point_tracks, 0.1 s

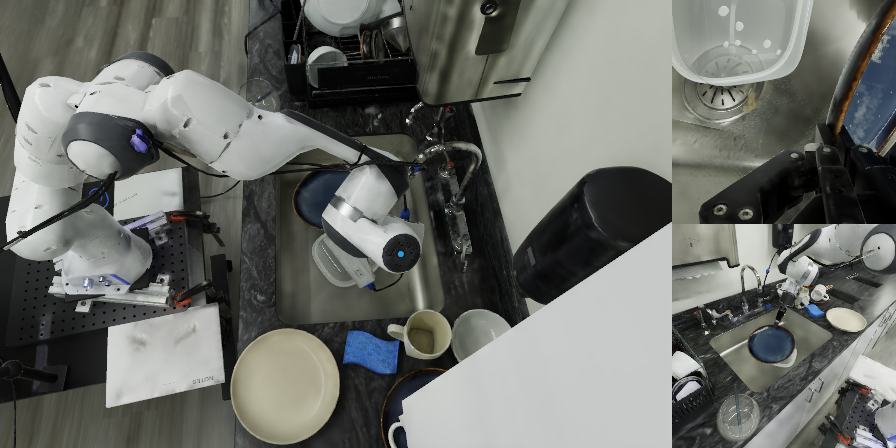R 70 -12 1047, -12 -18 98, -59 -78 -21, 7. Camera 974, -1 -45 -89
0: (374.8, 228.2, 0.930)
1: (367.8, 223.4, 1.050)
2: (361.5, 214.7, 1.044)

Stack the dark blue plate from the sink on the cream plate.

0: (368.2, 223.1, 0.914)
1: (359.9, 216.3, 1.033)
2: (355.5, 209.5, 1.028)
